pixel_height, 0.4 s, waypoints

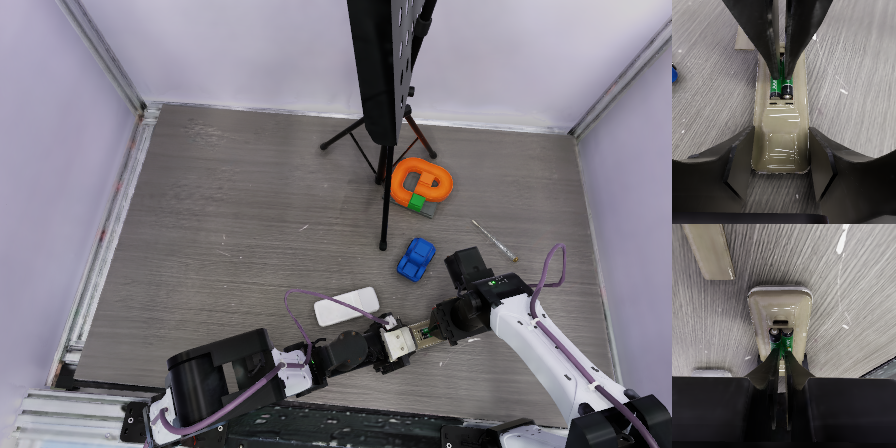R 209 851 135, 0 100 0, 28 0 -96, 6. L 152 874 118, 92 28 28, 30 0 -96, 49. Camera 892, 1 92 40, 100 -1 0

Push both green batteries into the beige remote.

R437330035499501500499 L406340016499500502458
